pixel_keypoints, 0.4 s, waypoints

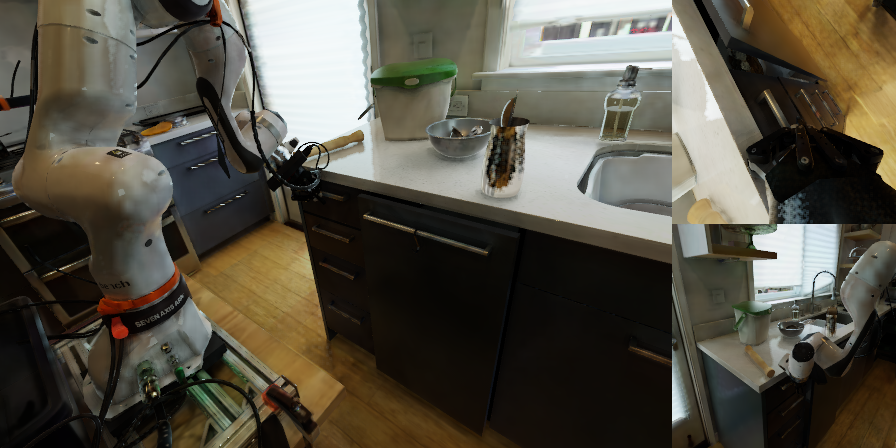R -44 -75 1054, 68 63 38, -72 66 20, 0. Camera 368, -13 -85 -50

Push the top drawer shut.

R464421518492455519488461519
